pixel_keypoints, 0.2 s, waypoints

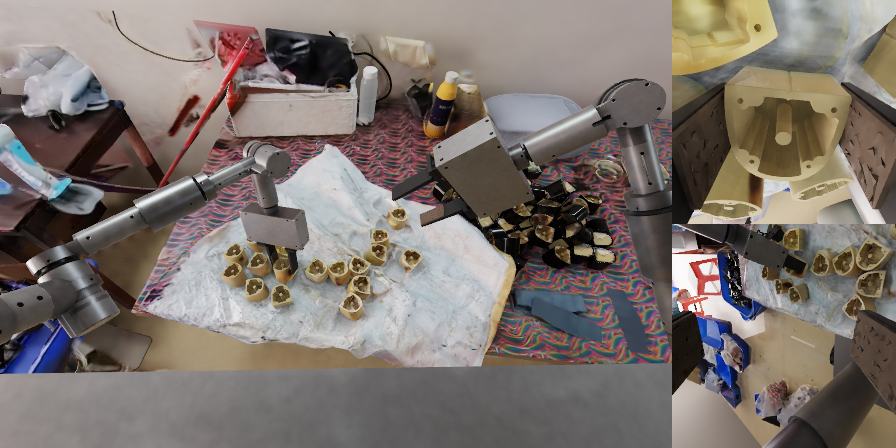R 133 -32 544, -73 37 57, 68 48 56, 78. L -129 102 808, 10 82 56, 91 15 -38, 47. Base. Camera 758, 0 -59 -81

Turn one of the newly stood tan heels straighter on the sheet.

R647424500561449500592493500 L437491484451552496444549475 B500500500
